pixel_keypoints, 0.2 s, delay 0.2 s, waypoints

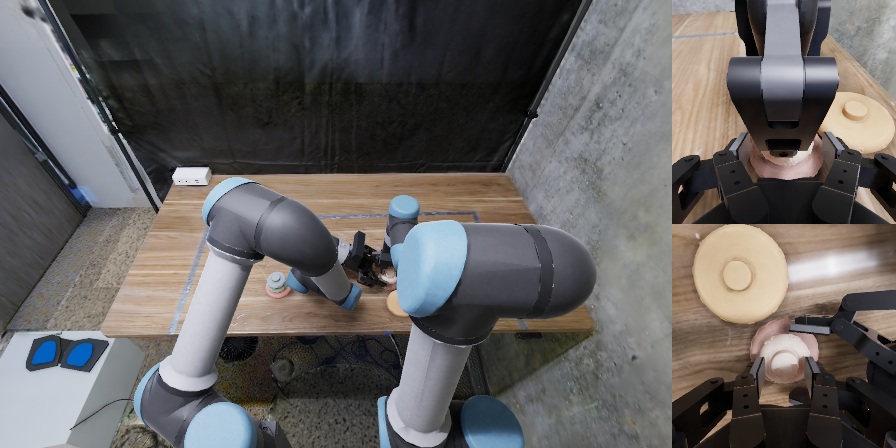R 175 150 1049, 0 67 74, -99 -11 10, 37. L 157 161 1061, 85 44 29, -15 73 -67, 63. Camera 930, 0 -68 -74

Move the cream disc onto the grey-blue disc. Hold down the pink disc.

R559537504564574503544570503 L518553503548593500550559506
